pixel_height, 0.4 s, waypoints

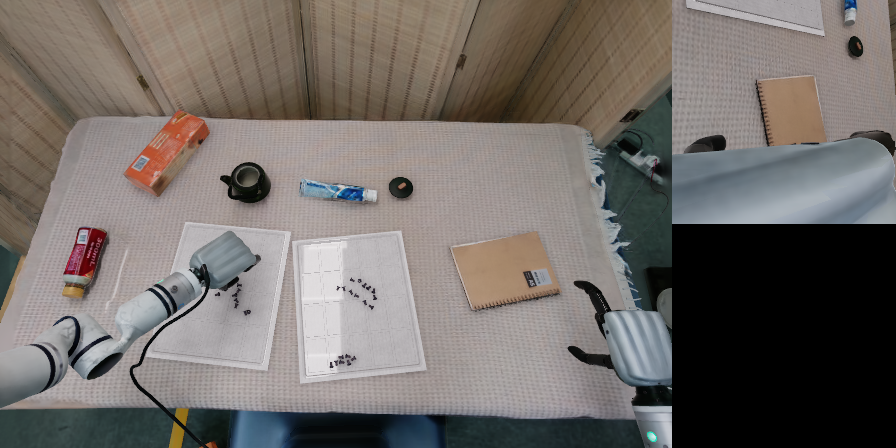R 402 679 132, -43 77 48, 3 -52 86, 103, tips -17 69 145, -20 159 147, -29 79 93, -42 84 75, -56 85 63. L -212 784 247, 12 99 -10, 69 -2 73, 16, tips 6 98 114, 25 117 142, 24 81 82, 39 86 72, 57 83 68. Camera 875, -2 91 42, 100 2 0

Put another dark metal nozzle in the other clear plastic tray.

Rt500500500m500500500 L215281039500500503508t500500500i500500500r500500500l500500500
